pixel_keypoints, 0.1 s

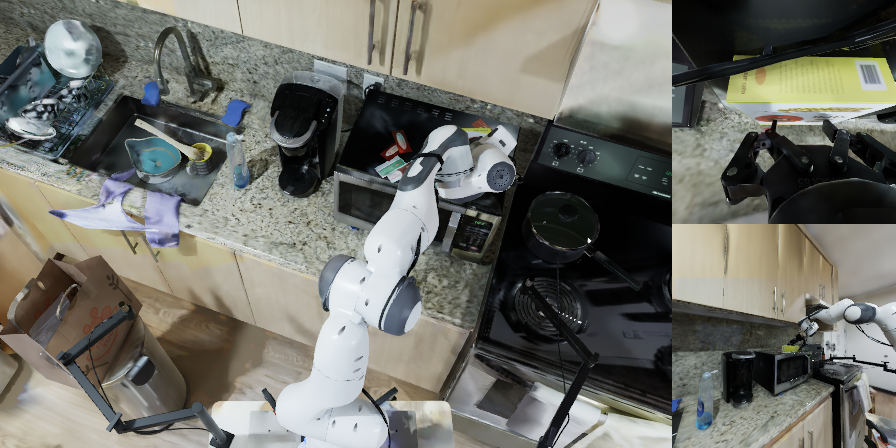R 361 -235 1639, -3 -38 92, -100 1 -3, 78. Camera 1617, 0 -53 -85

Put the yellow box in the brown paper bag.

R650422494653407499616413494
